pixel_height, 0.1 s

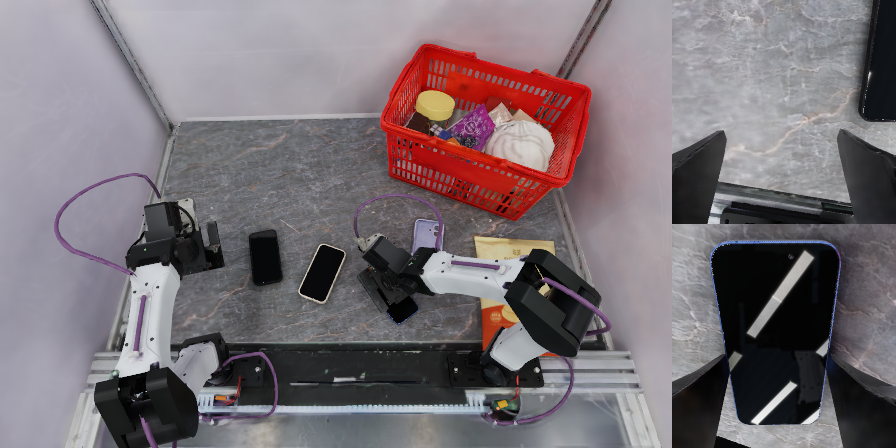R 101 951 335, -19 93 31, 82 -3 57, 71. L -339 841 373, -10 87 49, 98 0 20, 81. Camera 968, -3 87 49, 100 3 0

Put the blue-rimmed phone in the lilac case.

R391292021500500501488 L200263126500500500501
